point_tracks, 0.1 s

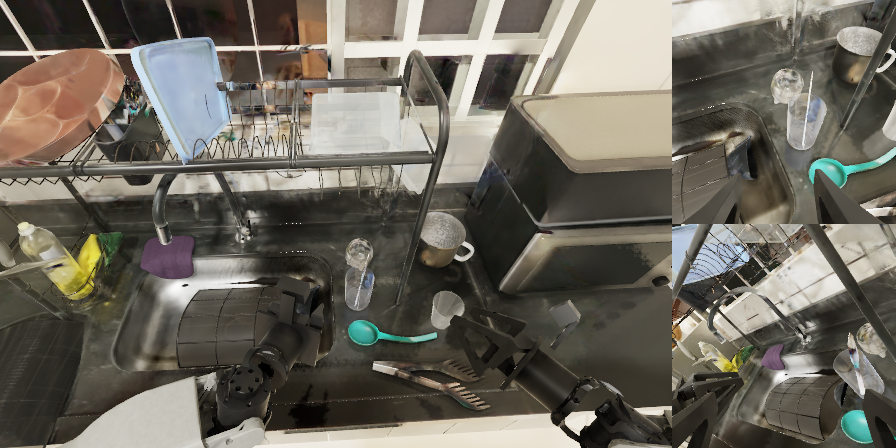R 205 146 509, -64 -53 55, 61 8 79, 89. L -49 145 583, 30 -33 90, 94 25 -22, 44. Base. Head 0 49. Camera 786, 0 -66 -75
0: (546.9, 380.9, 0.444)
1: (458.0, 324.5, 0.466)
2: (478.9, 314.1, 0.552)
10: (276.8, 353.0, 0.475)
11: (324.9, 312.4, 0.576)
12: (291.4, 301.3, 0.590)
base: (0.000, 0.000, 0.000)
head: (0.000, 0.853)

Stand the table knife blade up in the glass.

done
